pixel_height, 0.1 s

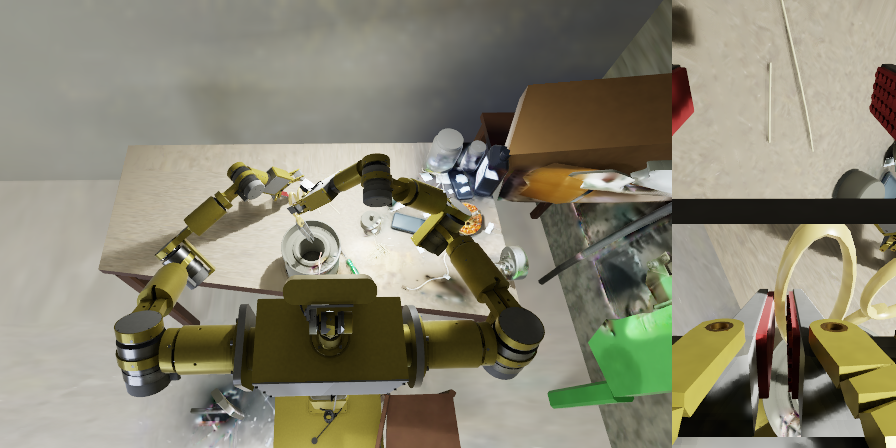R -100 982 571, -59 80 13, 52 25 82, 6. L -126 1249 815, 42 82 38, 73 -56 38, 82. Camera 1372, 2 88 47, 100 -2 0

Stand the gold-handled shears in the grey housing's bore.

R291212390503496501494 L297188122500500500501
